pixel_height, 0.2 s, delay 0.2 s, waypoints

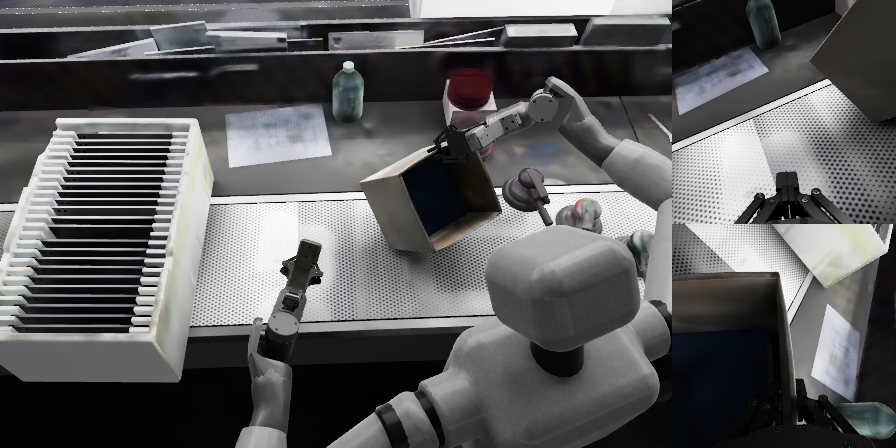R 221 1040 872, -83 56 -3, -44 -61 66, 12. L -63 1116 648, 17 39 91, 95 17 -25, 0. Camera 1333, 0 84 55, 100 0 0

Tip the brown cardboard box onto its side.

R453177283523499516488 L326259186509517506500
